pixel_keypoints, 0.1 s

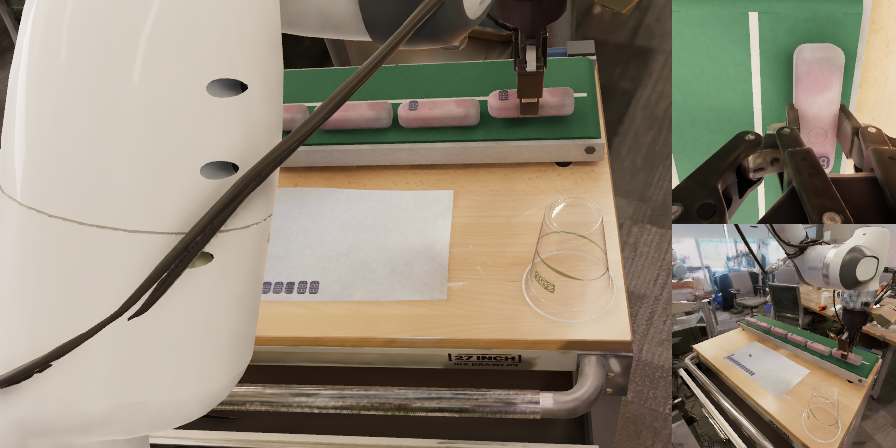R 223 -146 952, 16 68 72, -14 74 -66, 30. Camera 697, -16 -68 -72

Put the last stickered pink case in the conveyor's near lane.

R694186509693311498693328519
